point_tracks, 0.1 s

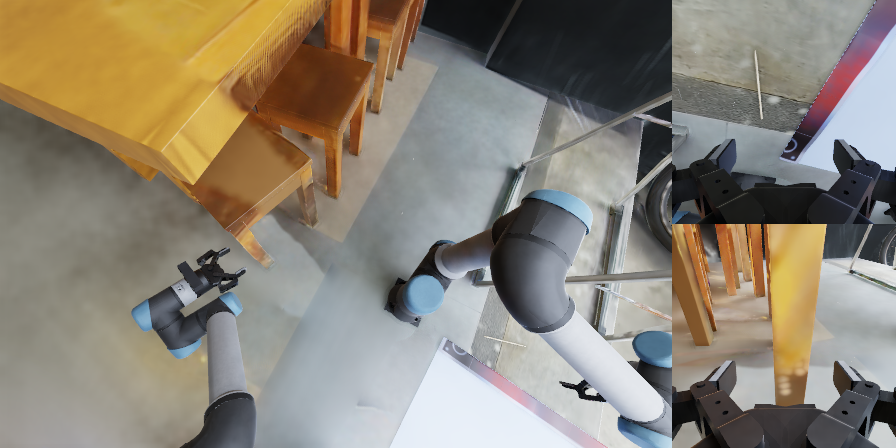R -335 119 894, 67 -48 57, 70 66 -28, 85. L 659 413 778, -41 26 88, -23 90 -37, 85. Camera 1071, 0 -38 -92
0: (201.7, 281.0, 0.826)
1: (226.8, 248.9, 0.908)
2: (245.5, 270.7, 0.879)
10: (616.6, 375.3, 0.673)
11: (563.6, 385.8, 0.759)
12: (560.4, 346.3, 0.798)

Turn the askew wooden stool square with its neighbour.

0: (214.7, 274.9, 0.838)
1: (238.2, 243.6, 0.920)
2: (257.1, 265.0, 0.892)
10: (616.5, 375.2, 0.673)
11: (563.5, 385.8, 0.759)
12: (560.3, 346.2, 0.798)
